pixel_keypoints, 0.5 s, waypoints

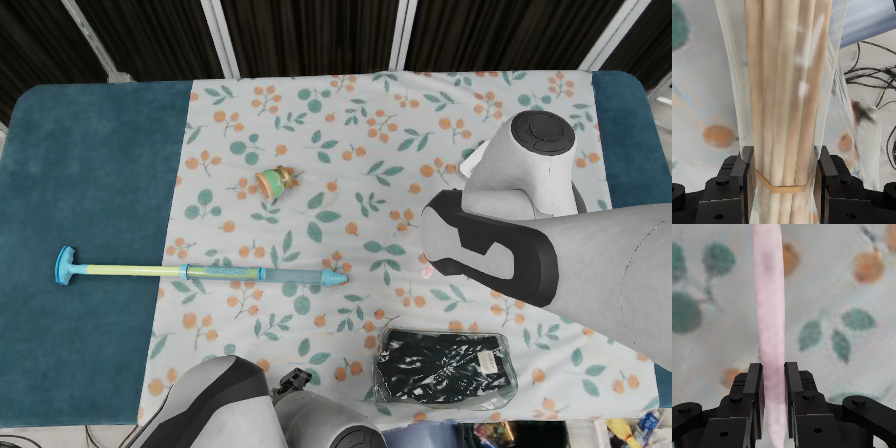R 226 20 824, 0 37 93, 66 70 -28, 11. L -98 278 719, -36 19 91, -40 85 -34, 27. Camera 863, 0 -37 -93

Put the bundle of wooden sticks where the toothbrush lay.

R649476499625511497634523501 L457797483432783492437764480
